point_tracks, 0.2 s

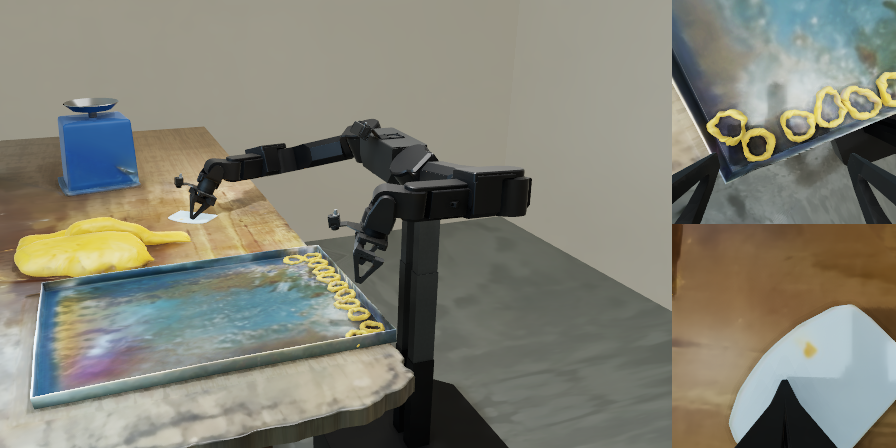R -467 -27 2152, -44 89 11, -42 -31 86, 0. L 55 99 1467, -31 89 34, 6 -34 94, 99. Base. Camera 730, 0 -94 -34
0: (208.3, 182.7, 2.140)
1: (193.8, 216.7, 2.144)
2: (192.3, 214.9, 2.161)
10: (378.2, 220.7, 1.426)
11: (361.3, 258.3, 1.523)
12: (359.7, 279.8, 1.411)
base: (0.000, 0.000, 0.000)

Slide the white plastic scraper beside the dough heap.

0: (212.2, 183.5, 2.131)
1: (197.9, 217.8, 2.134)
2: (196.2, 216.0, 2.150)
10: (378.2, 220.7, 1.426)
11: (361.3, 258.3, 1.523)
12: (359.7, 279.9, 1.411)
